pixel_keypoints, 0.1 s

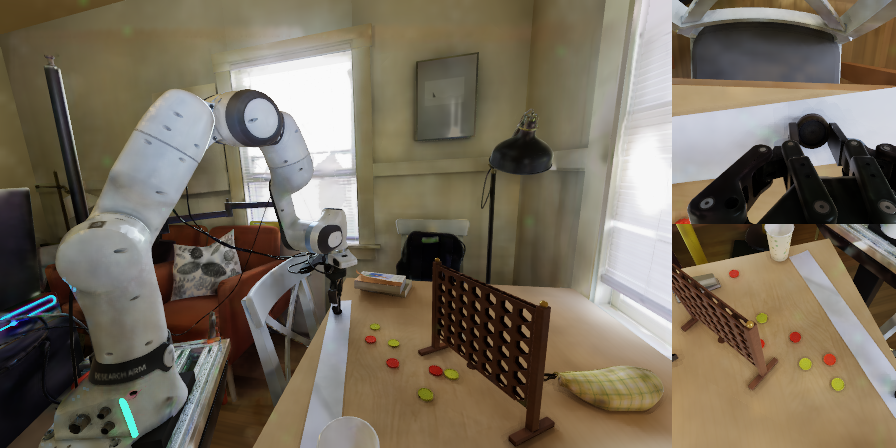R 2 286 954, 3 98 21, 20 -21 95, 31. Camera 492, -5 -98 -19

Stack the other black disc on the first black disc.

R501576506501626519503623488
